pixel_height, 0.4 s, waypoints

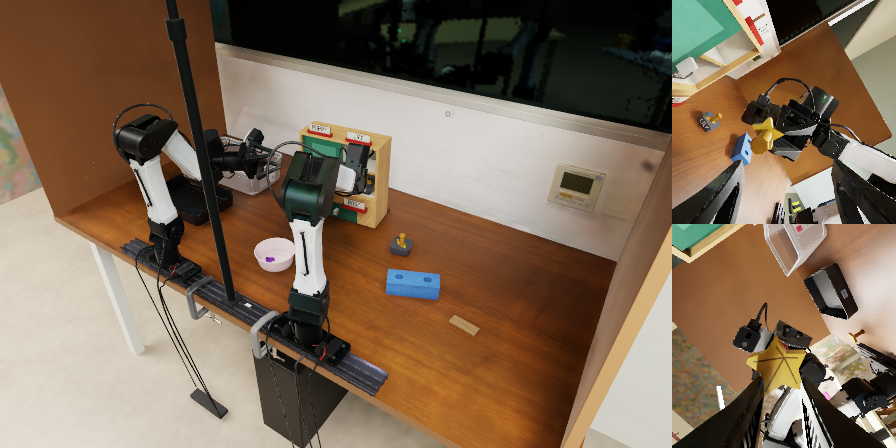R -87 650 1183, -76 18 62, -21 84 -50, 27. L -183 634 1230, 98 -11 -18, -18 -88 -44, 61. Camera 901, 0 57 82, 100 1 0

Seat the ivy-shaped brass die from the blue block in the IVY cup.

R303163277504493504473 L274161266500499500499
